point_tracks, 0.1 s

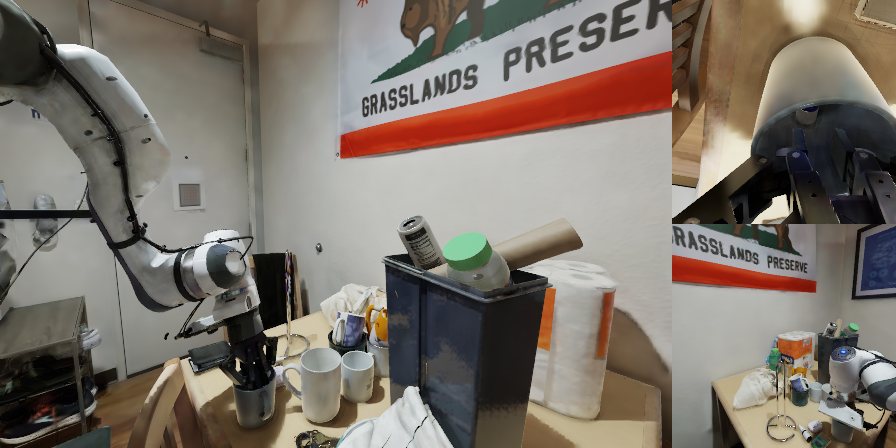R -161 351 574, 28 96 -10, 58 -9 81, 26. Camera 481, 0 -99 -12
0: (246.3, 333.1, 0.585)
1: (251.1, 395.8, 0.555)
2: (268.5, 383.3, 0.592)

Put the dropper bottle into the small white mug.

0: (245.1, 319.8, 0.582)
1: (250.0, 382.2, 0.552)
2: (267.5, 370.5, 0.589)
